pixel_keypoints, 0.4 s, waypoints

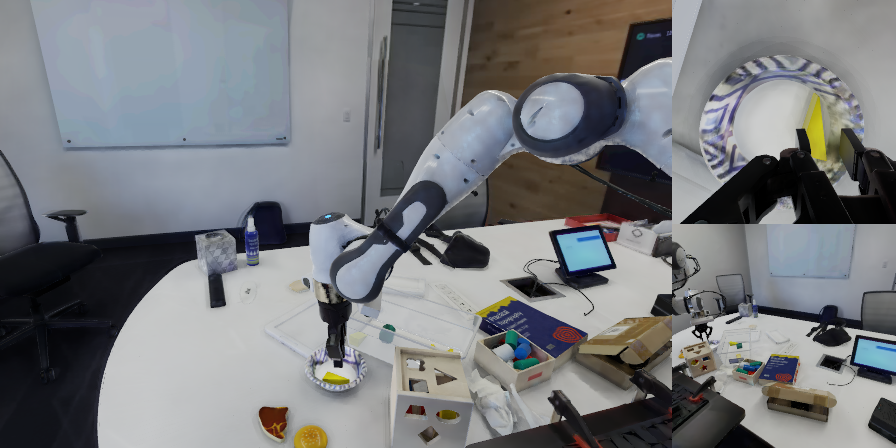R 8 310 874, 7 94 33, -16 33 -93, 29. Camera 681, 3 -94 -35

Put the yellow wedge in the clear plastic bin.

R496660522502712523499736517
